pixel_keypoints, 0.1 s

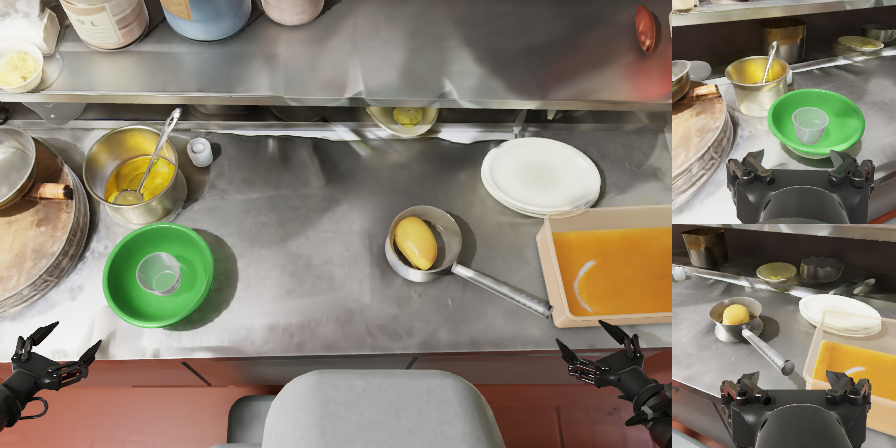R 443 197 1090, -30 -46 84, 92 -36 13, 89. L -463 196 1075, 30 -47 83, 93 34 -15, 89. Camera 1233, 1 -40 -92

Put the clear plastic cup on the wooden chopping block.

L199723503264670507232646501
